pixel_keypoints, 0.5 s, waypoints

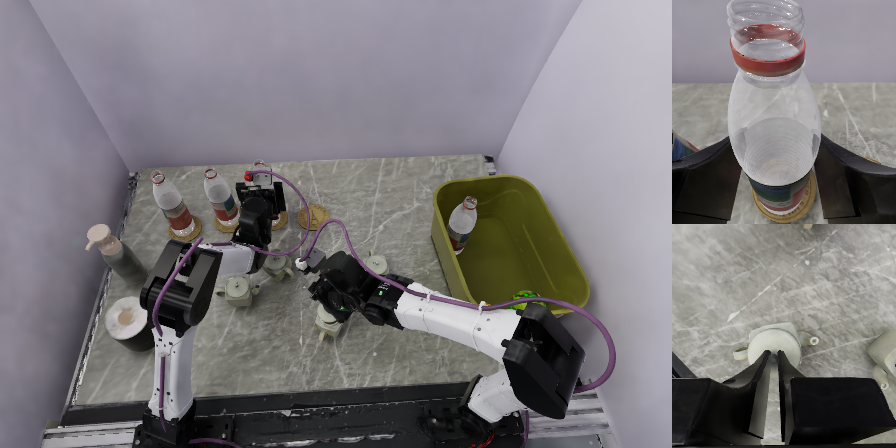R -18 182 891, -54 12 84, 57 -67 47, 7. L -192 -96 1073, -6 -80 60, 100 -5 4, 61. Camera 955, 0 -57 -82

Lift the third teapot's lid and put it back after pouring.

R523626500489627502495616498 L427500500448446500410448500
